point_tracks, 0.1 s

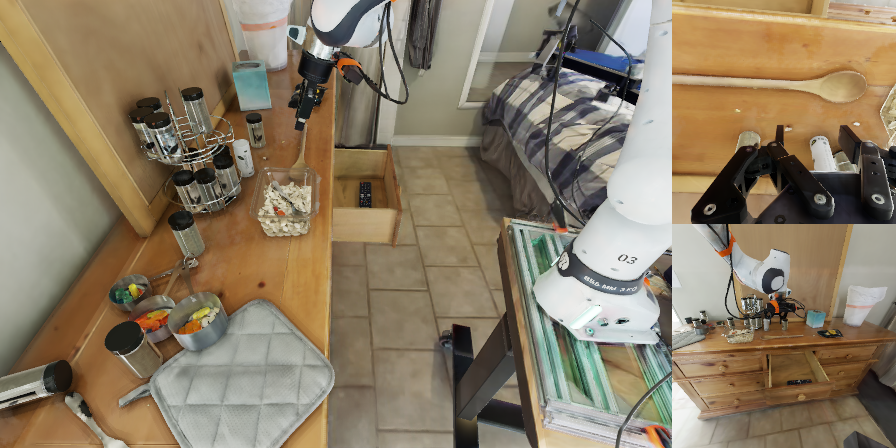R -93 -263 847, -32 72 61, 7 66 -74, 61. Camera 507, 0 -73 -69
0: (312.9, 74.8, 0.773)
1: (299.8, 114.9, 0.877)
2: (299.5, 128.6, 0.817)

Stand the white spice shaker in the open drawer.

0: (299.5, 72.9, 0.782)
1: (283.7, 114.4, 0.876)
2: (290.3, 127.5, 0.818)
